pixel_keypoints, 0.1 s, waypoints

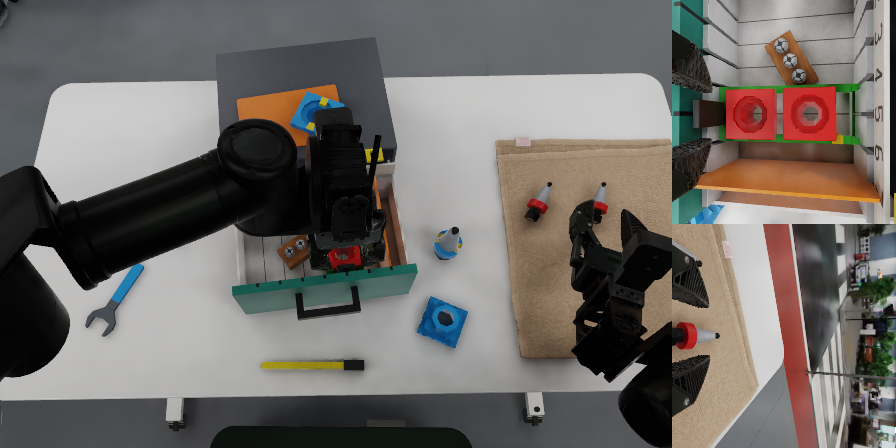R 427 -23 834, 34 -68 65, 93 33 -14, 45. L 15 61 774, 3 48 88, 99 -12 4, 43. Camera 850, -1 -39 -92

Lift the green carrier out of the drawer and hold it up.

R769561500747469501791488500 L510515520517569516504572518
